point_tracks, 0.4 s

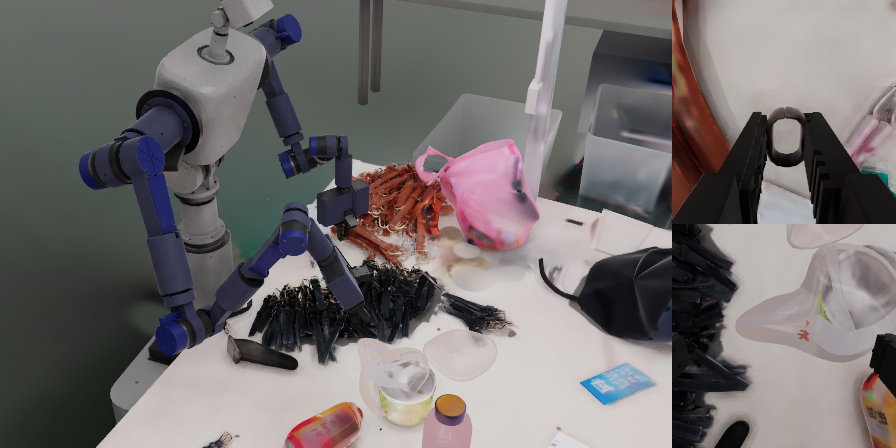R 48 168 1640, 45 66 60, 27 55 -79, 82. L 20 31 2126, 0 84 55, -83 31 -47, 15. Camera 1301, 0 -83 -56
0: (333.3, 267.0, 1.568)
1: (351.6, 287.2, 1.681)
2: (365.2, 316.8, 1.600)
10: (343.4, 198.5, 2.060)
11: (338.0, 237.0, 2.118)
12: (348.1, 233.2, 2.134)

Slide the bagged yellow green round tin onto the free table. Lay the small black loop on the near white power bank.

0: (333.4, 267.0, 1.568)
1: (351.7, 287.2, 1.681)
2: (365.3, 316.7, 1.600)
10: (332.4, 177.8, 2.146)
11: (328.9, 213.9, 2.210)
12: (335.4, 212.8, 2.215)
